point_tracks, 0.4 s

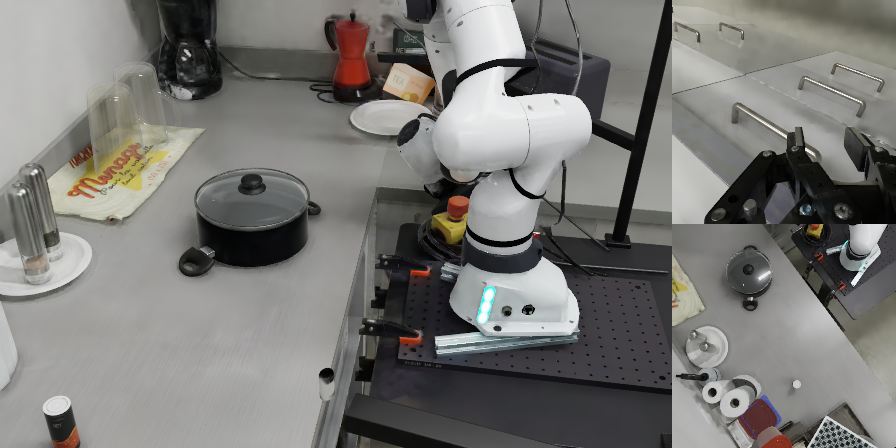R 350 10 1880, 58 62 53, -81 51 29, 39. Camera 947, 0 -85 -53
0: (456.9, 196.2, 1.816)
1: (492.2, 222.0, 1.872)
2: (471.0, 234.3, 1.889)

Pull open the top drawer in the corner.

0: (455.0, 205.8, 1.835)
1: (492.8, 221.3, 1.897)
2: (474.1, 236.9, 1.915)
